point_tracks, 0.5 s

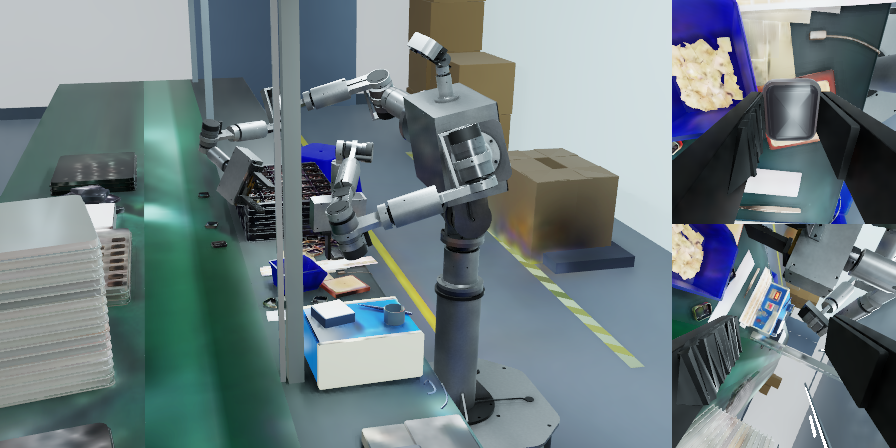R -196 -72 2264, 61 51 -61, 43 -86 -29, 62. L 1 77 2253, -3 90 44, 96 -10 27, 36. Base. Head 0 55. Camera 931, 0 -94 -34
0: (239.8, 176.5, 2.337)
1: (257.6, 210.5, 2.275)
2: (269.8, 184.2, 2.252)
10: (337.8, 212.4, 2.199)
11: (346.3, 251.4, 2.260)
12: (326.3, 253.6, 2.245)
base: (0.000, 0.000, 0.000)
head: (0.000, 0.960)

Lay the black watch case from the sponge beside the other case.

0: (234.4, 170.0, 2.390)
1: (245.8, 187.0, 2.283)
2: (243.9, 156.6, 2.273)
10: (304.5, 188.8, 2.143)
11: (305.0, 212.5, 2.249)
12: (288.8, 214.0, 2.237)
base: (0.000, 0.000, -0.001)
